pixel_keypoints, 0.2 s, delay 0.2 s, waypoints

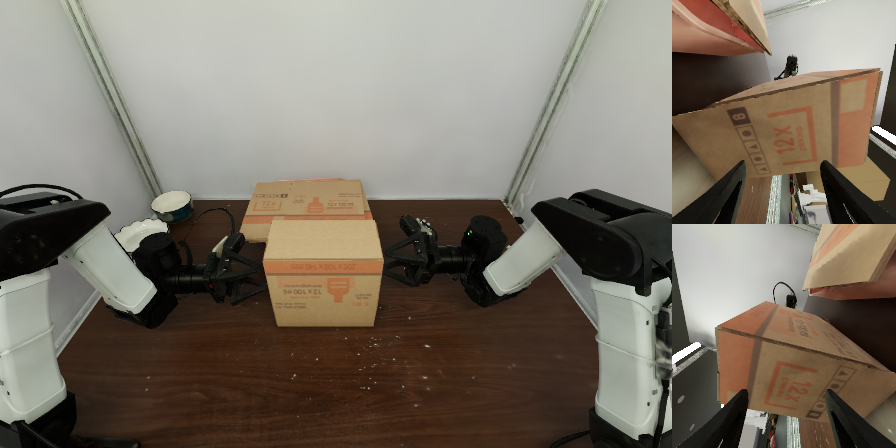R 107 76 622, -100 2 -4, -2 57 82, 74. L -158 108 614, 100 -2 5, 3 -63 -78, 74. Camera 582, 0 -77 -64

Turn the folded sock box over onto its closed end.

R599560507546546504540582506 L372581497429557496436593505
